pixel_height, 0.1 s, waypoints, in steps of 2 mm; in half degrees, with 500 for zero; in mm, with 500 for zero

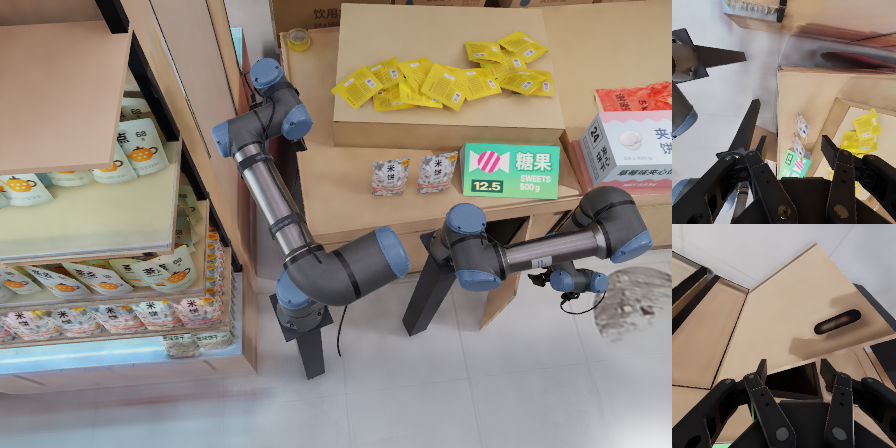R 825 1908 765, -36 81 47, -80 0 -60, 69. L -100 1153 873, 20 97 13, -20 -9 98, 70. Camera 2463, 0 89 46, 100 0 0

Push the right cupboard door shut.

R537272278500499499501 L301138654500500500501
